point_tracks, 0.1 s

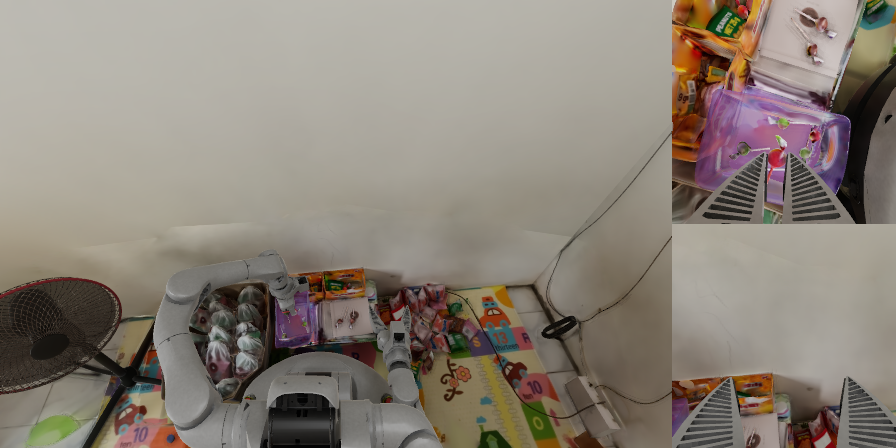R 184 298 1187, 1 -49 87, 100 0 -1, 119. L -177 356 1395, 9 61 79, 38 71 -59, 20. Camera 1653, 0 -64 -77
0: (393.2, 335.3, 1.082)
1: (368.6, 308.8, 1.188)
2: (408.2, 308.9, 1.187)
10: (287.1, 297.7, 1.300)
11: (294.4, 314.7, 1.383)
12: (291.5, 306.2, 1.407)

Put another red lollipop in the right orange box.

10: (287.4, 297.6, 1.300)
11: (294.3, 313.3, 1.386)
12: (292.2, 307.3, 1.403)
